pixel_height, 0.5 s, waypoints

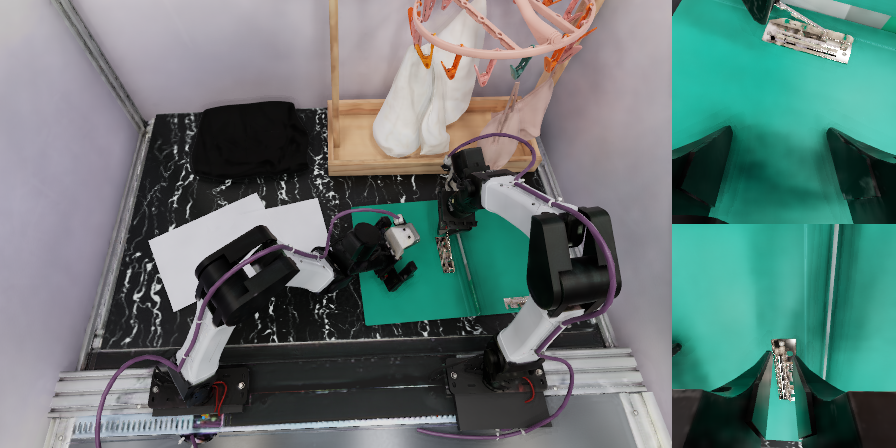R 256 857 449, -10 95 29, 100 10 2, 20. L 148 879 384, 82 44 36, 40 0 -92, 91. Camera 899, -1 88 48, 100 1 0

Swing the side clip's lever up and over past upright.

R451236023495498488499 L398260007497497505501
